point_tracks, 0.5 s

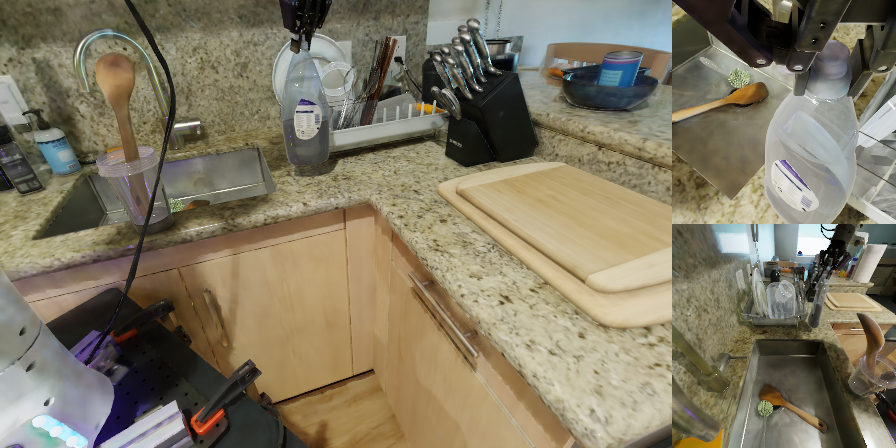R -75 -377 701, -23 70 68, 56 -48 68, 31. Camera 363, -6 -84 -55
0: (310.8, -22.8, 0.620)
1: (292.8, 46.9, 0.684)
2: (308.2, 44.2, 0.719)

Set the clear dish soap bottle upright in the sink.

0: (281.8, -22.8, 0.615)
1: (270.9, 46.7, 0.687)
2: (277.0, 45.6, 0.702)
